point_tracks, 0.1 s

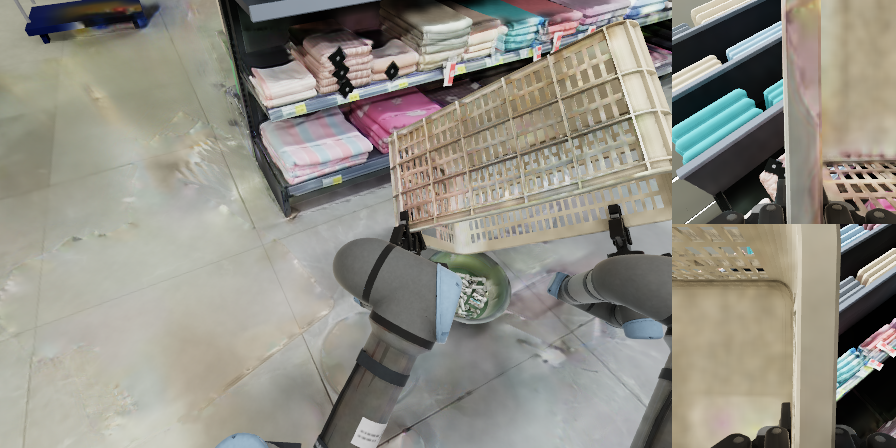R 737 -37 928, -3 -97 24, 72 15 68, 19. L 186 -20 924, -1 -97 23, 71 15 68, 20. Camera 1107, -1 -66 -75
0: (625.4, 254.9, 0.899)
1: (613.5, 208.7, 0.915)
2: (616.2, 211.2, 0.941)
10: (409.6, 261.9, 0.897)
11: (411.1, 217.7, 0.938)
12: (402.3, 215.2, 0.910)

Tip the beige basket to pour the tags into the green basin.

0: (624.8, 245.3, 0.900)
1: (610.4, 201.1, 0.933)
2: (611.8, 202.9, 0.946)
10: (409.1, 252.4, 0.897)
11: (407.8, 209.2, 0.941)
12: (403.3, 207.4, 0.927)
